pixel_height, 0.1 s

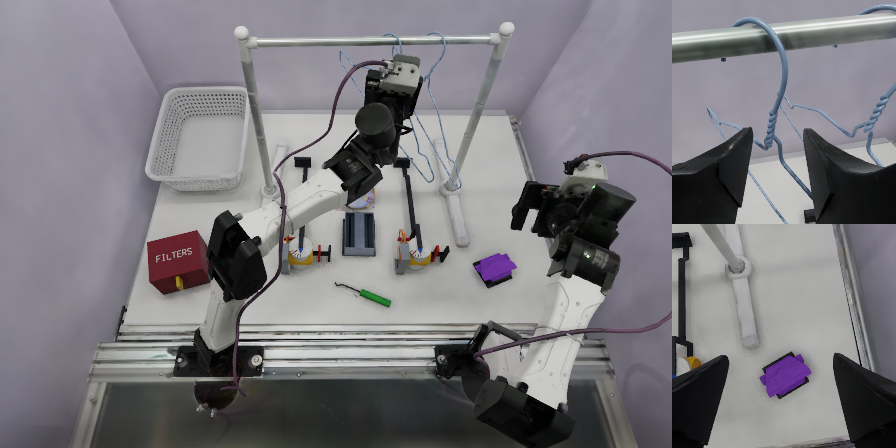R 416 681 423, 10 50 86, 99 0 -12, 86. L 113 519 631, 17 -26 95, 98 2 -17, 44. Camera 956, 0 87 50, 100 0 0

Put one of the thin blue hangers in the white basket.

L394076438500501497495
